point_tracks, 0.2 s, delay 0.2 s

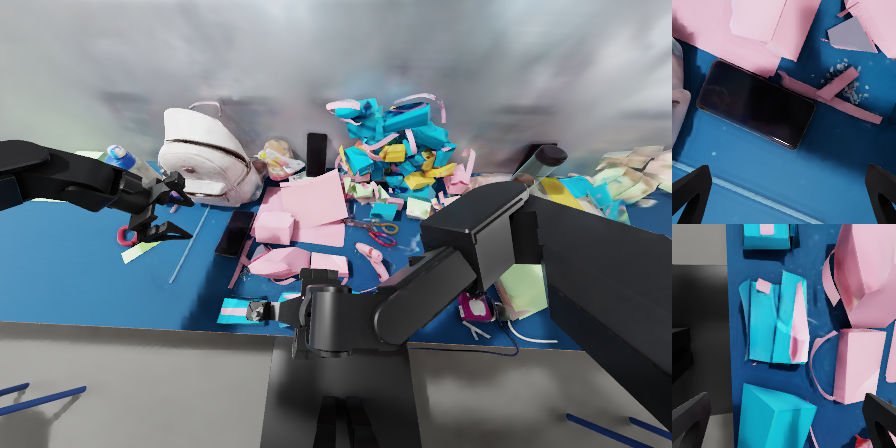R -49 163 407, -28 30 91, 4 -95 32, 91. L -351 -11 496, 39 36 85, 29 83 -48, 90. Base. Camera 602, 0 -50 -87
0: (325.2, 314.0, 0.298)
1: (308.1, 340.5, 0.390)
2: (312.7, 278.9, 0.425)
10: (123.7, 195.2, 0.395)
11: (185.9, 239.4, 0.470)
12: (188.4, 201.0, 0.523)
base: (0.000, 0.000, 0.000)

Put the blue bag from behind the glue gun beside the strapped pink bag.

done
